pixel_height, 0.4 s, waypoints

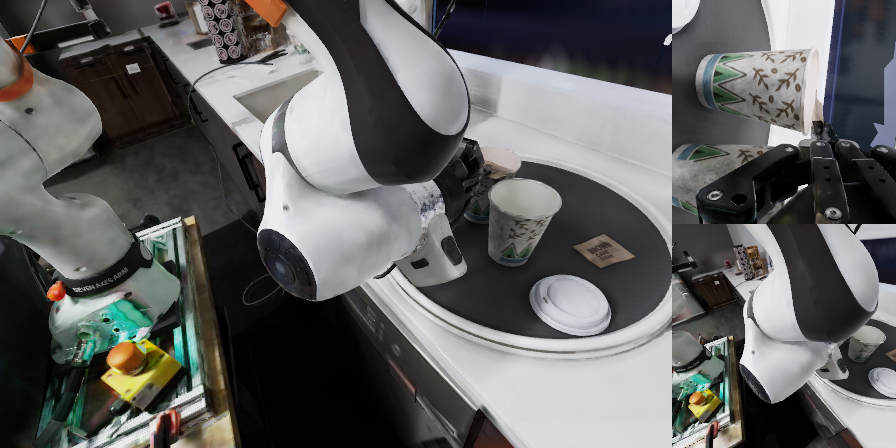R 164 294 396, 69 30 66, 21 -96 21, 2. Camera 447, -10 67 74, 99 15 0

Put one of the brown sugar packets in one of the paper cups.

R495154188462482523498
